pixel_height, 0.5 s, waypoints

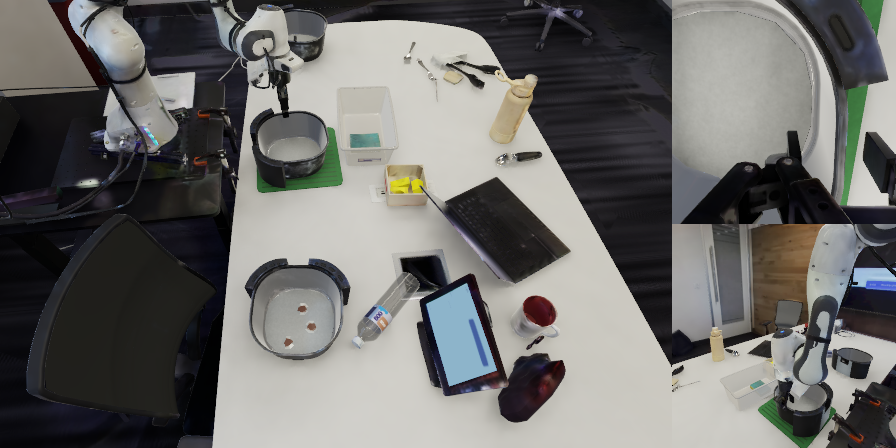R -183 990 1136, 3 98 -18, -17 18 97, 46. Camera 1120, 0 83 55, 100 0 0

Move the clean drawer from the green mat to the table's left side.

R289124073501503500501
